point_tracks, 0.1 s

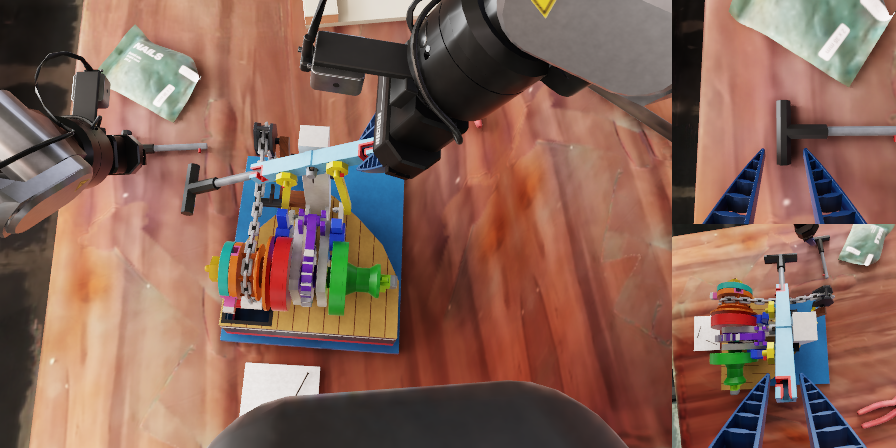R 34 -75 560, -41 29 86, 9 -93 36, 29. L -335 -100 844, -7 -13 99, 100 -5 6, 38. Camera 775, 0 -37 -93
0: (434.9, 93.6, 0.457)
1: (366.9, 172.9, 0.552)
2: (370.1, 130.7, 0.569)
10: (91.3, 160.5, 0.725)
11: (139.7, 158.8, 0.845)
12: (101.6, 160.5, 0.842)

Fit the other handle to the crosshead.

0: (434.8, 93.8, 0.457)
1: (367.0, 173.4, 0.552)
2: (370.2, 130.3, 0.569)
10: (92.4, 161.3, 0.731)
11: (140.0, 159.6, 0.851)
12: (102.9, 161.3, 0.848)
